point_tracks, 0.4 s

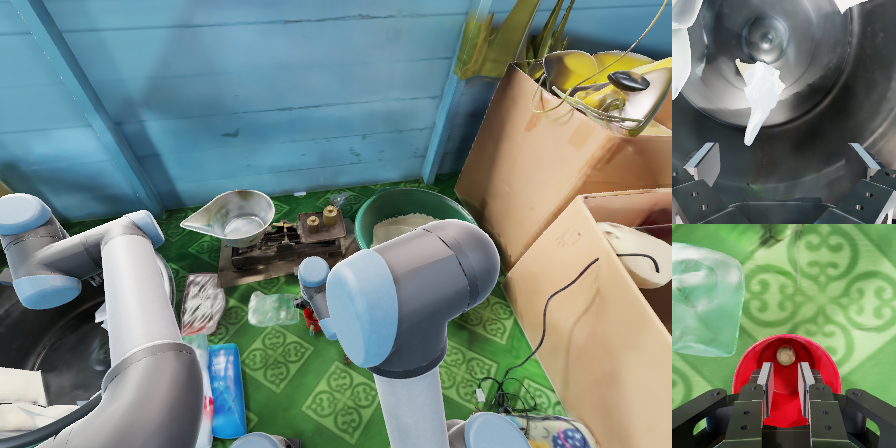R -69 263 978, -5 52 85, 97 -18 17, 19. L -632 131 738, -33 52 79, -94 -23 -24, 85. Camera 1008, 1 -66 -75
0: (314.4, 293.6, 0.876)
1: (308.7, 307.1, 0.975)
2: (320.6, 304.4, 0.982)
10: (56.4, 256.3, 0.644)
11: (50.6, 273.6, 0.725)
12: (100.1, 281.9, 0.751)

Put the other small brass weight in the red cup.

0: (313.8, 286.5, 0.848)
1: (305.2, 301.5, 0.946)
2: (322.8, 297.5, 0.955)
10: (56.4, 256.3, 0.644)
11: (50.6, 273.6, 0.725)
12: (100.2, 281.9, 0.751)
